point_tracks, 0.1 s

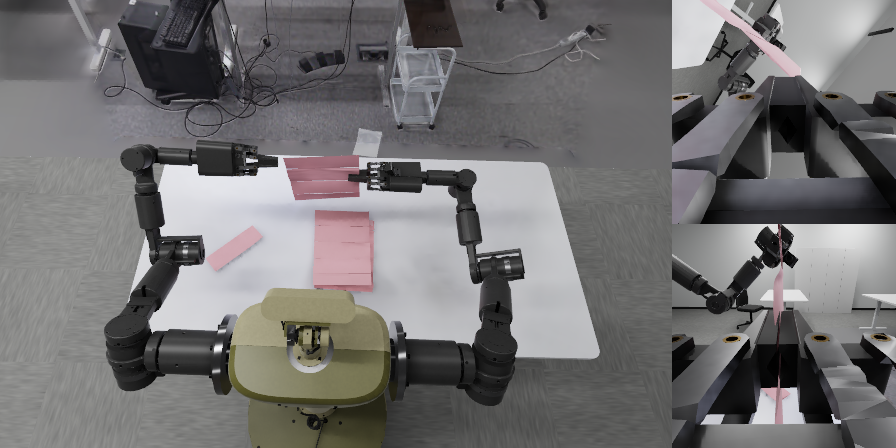R 51 -143 1183, -100 -2 -2, 1 -90 45, 1. L -176 -172 1103, 100 4 7, 7 -90 -44, 0. Camera 1379, 2 -46 -89
0: (393.3, 176.8, 1.185)
1: (353.0, 178.8, 1.179)
2: (353.0, 172.8, 1.188)
10: (228.7, 159.4, 1.094)
11: (272.6, 158.3, 1.098)
12: (272.6, 165.3, 1.107)

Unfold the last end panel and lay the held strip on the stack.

0: (393.8, 176.0, 1.184)
1: (353.6, 177.8, 1.177)
2: (353.5, 172.2, 1.186)
10: (229.4, 153.6, 1.077)
11: (274.4, 154.4, 1.093)
12: (273.8, 161.5, 1.100)
